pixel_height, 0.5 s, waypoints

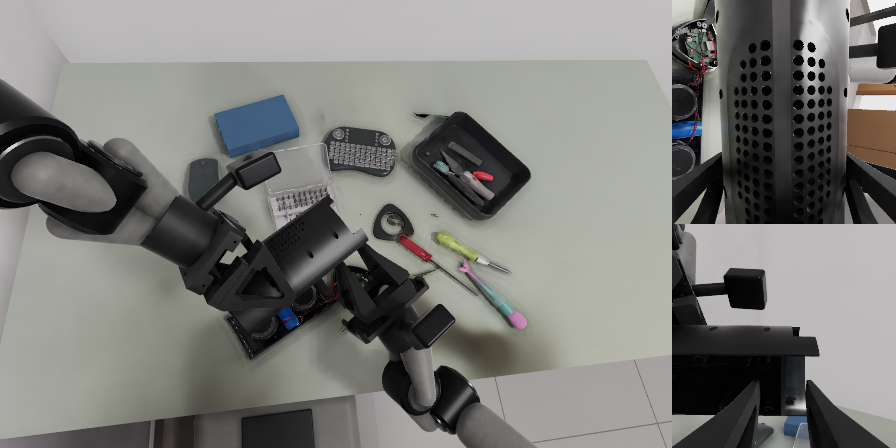R 52 401 121, -59 -41 69, 77 -2 64, 29. L -32 393 79, 73 61 -30, 41 -75 -52, 73. Camera 607, 9 93 36, 100 -10 0

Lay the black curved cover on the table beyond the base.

R340243209498500501501 L272283214500500500459
